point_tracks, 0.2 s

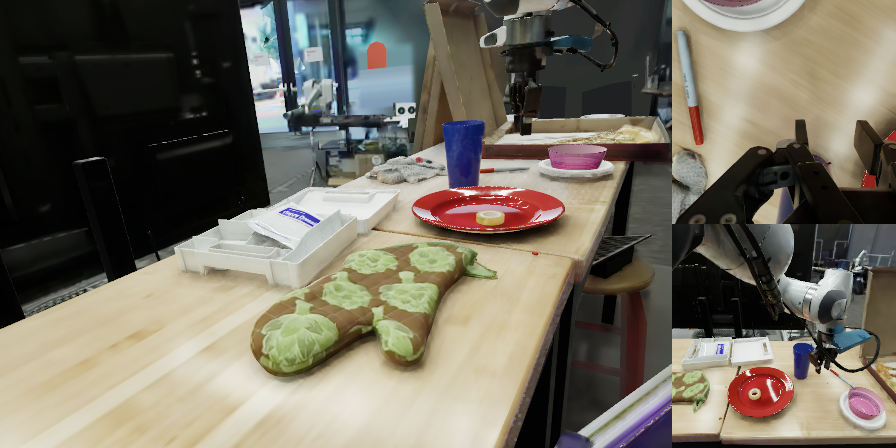R 396 -203 910, 11 93 34, -10 35 -93, 40. Camera 270, -9 -94 -32
0: (524.8, 68.8, 0.869)
1: (518.2, 126.5, 0.938)
2: (526.9, 130.6, 0.882)

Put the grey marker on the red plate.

0: (517.5, 76.5, 0.917)
1: (511.5, 131.5, 0.984)
2: (520.1, 134.9, 0.927)
